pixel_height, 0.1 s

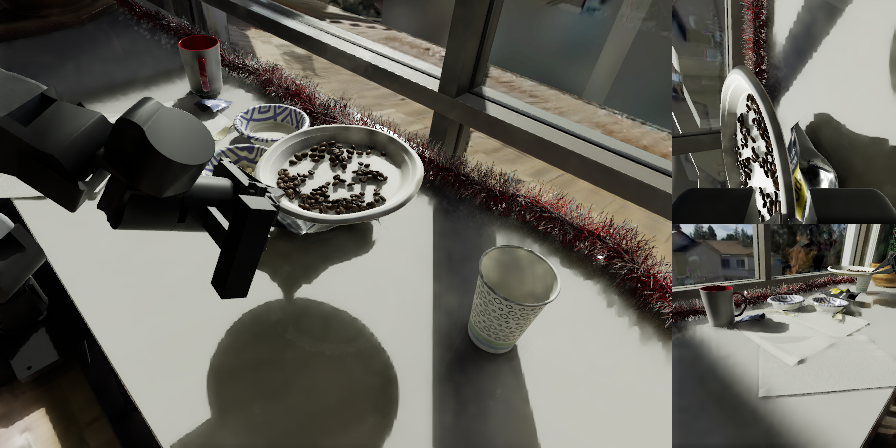R -65 342 427, 75 46 47, -33 88 -34, 5. Camera 476, 2 67 74, 100 -3 0

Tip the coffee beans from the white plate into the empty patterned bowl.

R289177135495494496495
